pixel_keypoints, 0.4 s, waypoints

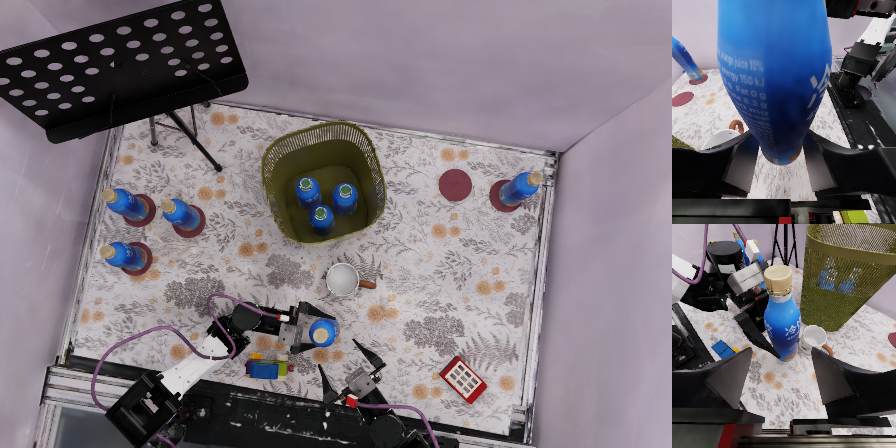R 6 274 1258, -58 -77 28, 81 -58 7, 86. L -20 238 1353, 98 20 1, -20 98 -9, 53. Camera 1547, 0 -14 -99

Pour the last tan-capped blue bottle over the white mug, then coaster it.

R537770501481721500524673500 L440643509490671513493650511
